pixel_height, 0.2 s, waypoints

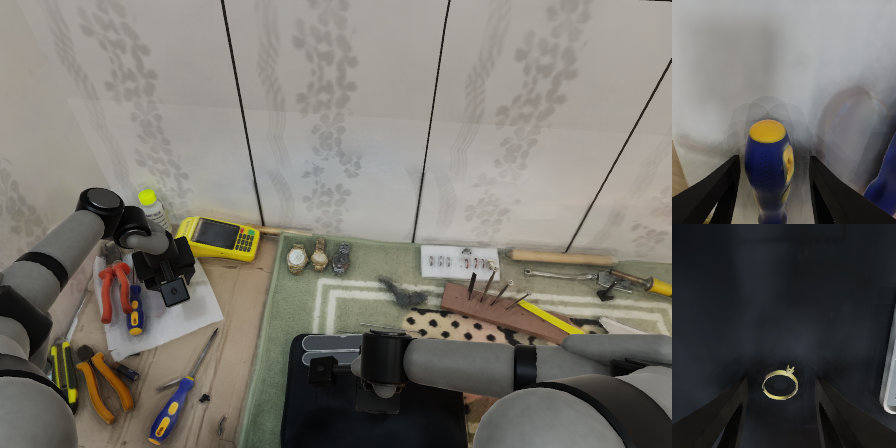R 74 790 298, 1 100 2, 8 -2 100, 42. L -314 775 515, -2 100 0, -89 -2 -46, 44. Camera 792, 1 75 66, 100 -1 0

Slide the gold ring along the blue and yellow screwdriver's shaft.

R375397002500500500501 L176285015499500499501
